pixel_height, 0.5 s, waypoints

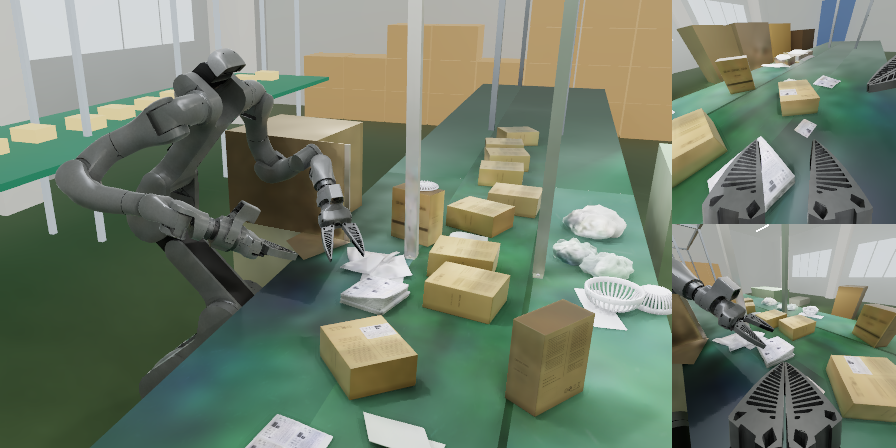R -120 673 1590, 81 46 37, 42 0 -91, 0. L 31 729 1732, 25 58 -78, -96 6 -26, 91. Camera 893, 0 34 94, 100 0 0

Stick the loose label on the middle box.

R292256220500500500500 L345267147505521503487
